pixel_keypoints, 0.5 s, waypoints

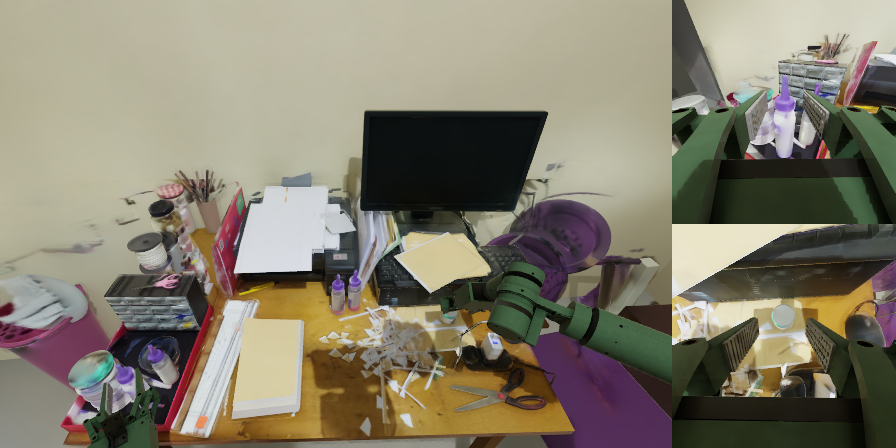R 324 227 851, 2 41 91, 100 1 -2, 59. L -425 320 640, -52 -36 78, 85 -34 41, 46. Base. Camera 802, 0 -78 -63

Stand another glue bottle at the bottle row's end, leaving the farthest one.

R638614500604627500636627500 L292800546307716537276738542 B500500500
